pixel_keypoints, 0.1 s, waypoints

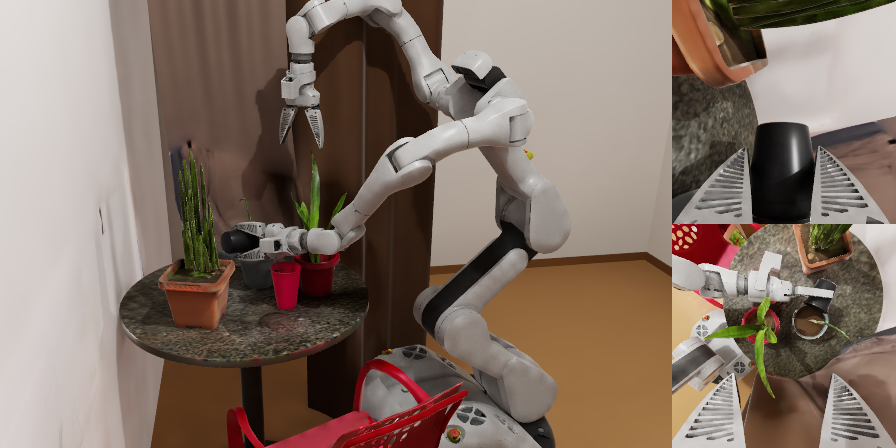R -106 -249 1969, -2 93 36, -92 -16 37, 119. L -299 53 1965, -88 1 48, -8 -99 -11, 85. Camera 895, 0 -94 -34

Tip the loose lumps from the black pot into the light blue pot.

L436523503405495506402542500
